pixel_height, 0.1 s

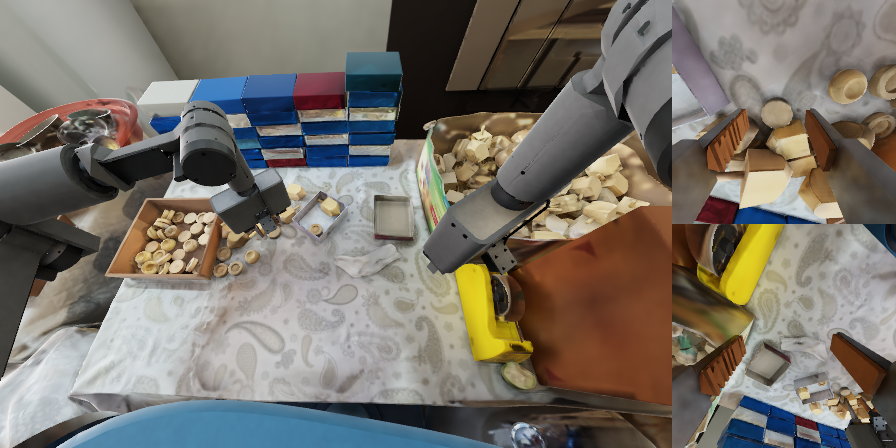R 163 341 137, -1 100 -1, -85 -1 -53, 68. L -189 484 274, 0 100 0, -83 0 -56, 44. Base. Head 7 60. Camera 541, -5 87 50, 100 5 0

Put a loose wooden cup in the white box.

R452254200500500500500 L271229050500503500501 B500500500 E500499
